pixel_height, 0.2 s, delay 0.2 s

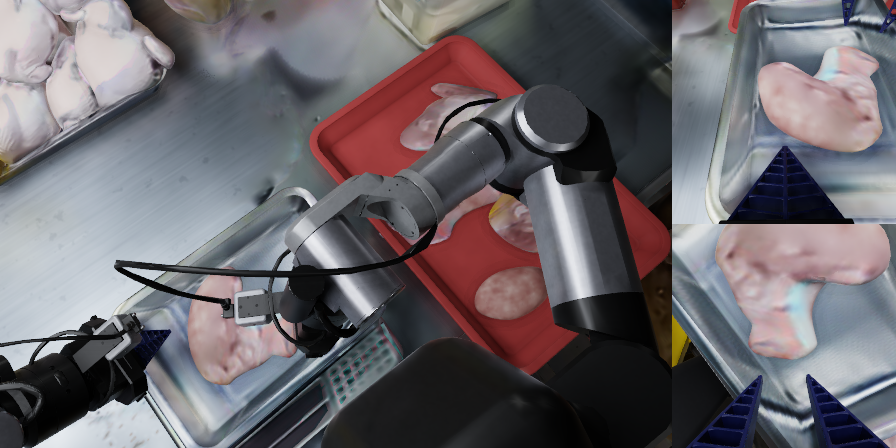R -44 856 150, -24 97 -7, -11 4 99, 45. L -247 860 133, 56 64 52, 62 10 -78, 0. Camera 1026, 0 94 33, 100 0 0

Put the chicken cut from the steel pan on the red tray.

R306323158500499500499 L170336152499500500500
